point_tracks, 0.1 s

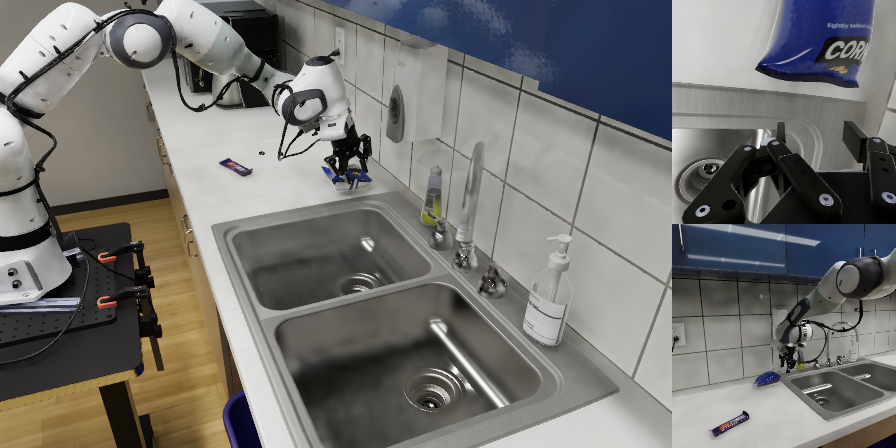R 56 -135 1484, 28 73 62, 80 -53 27, 57. Camera 701, 0 -87 -50
0: (344.5, 139.1, 1.410)
1: (345.1, 182.2, 1.474)
2: (367.1, 168.0, 1.495)

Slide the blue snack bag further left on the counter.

0: (356.2, 150.9, 1.445)
1: (356.7, 192.3, 1.511)
2: (377.9, 178.0, 1.531)
